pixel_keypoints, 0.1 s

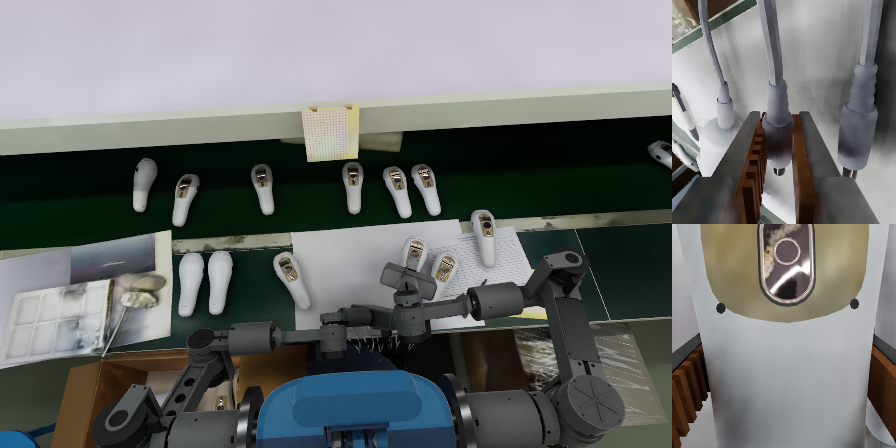R 210 141 1079, 20 -4 98, 93 31 -18, 51. L 189 268 1090, 68 16 71, -72 -1 69, 9. Camera 1124, -2 -46 -89

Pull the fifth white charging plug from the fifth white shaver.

R573585501569570497578576504 L541639498563637496568639502
